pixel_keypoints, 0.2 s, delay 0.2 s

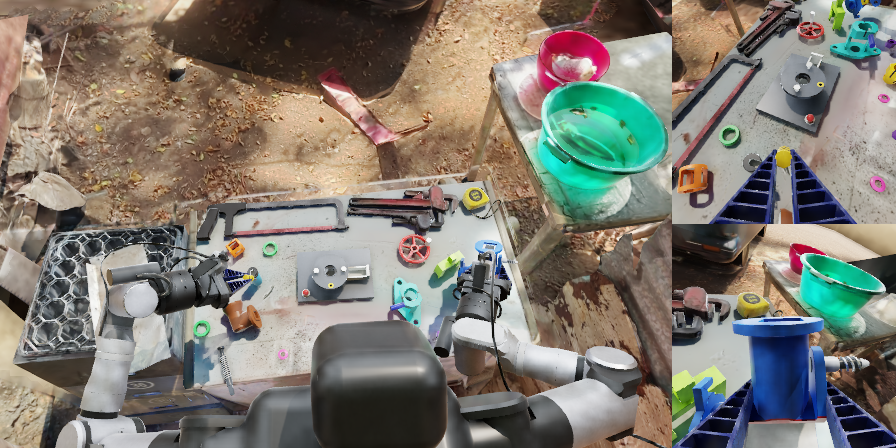R 405 107 1147, 39 -61 69, 90 11 -41, 57. L -222 133 1075, 72 -10 68, 48 78 -39, 14. Camera 1204, -2 -44 -90

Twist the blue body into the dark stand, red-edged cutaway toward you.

R647613509642550490668554488 L366595500413585503409576497
